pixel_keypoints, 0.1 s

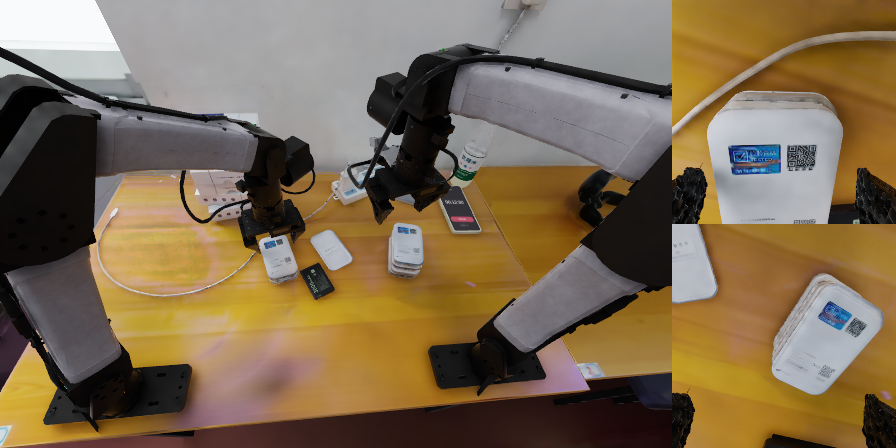R 119 -24 525, -4 63 77, 93 -27 27, 85. L -132 41 603, -6 63 78, 92 -27 28, 75. Camera 553, 6 -62 -78

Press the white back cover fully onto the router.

R579405500537493498587471501 L432469427460520439418538439
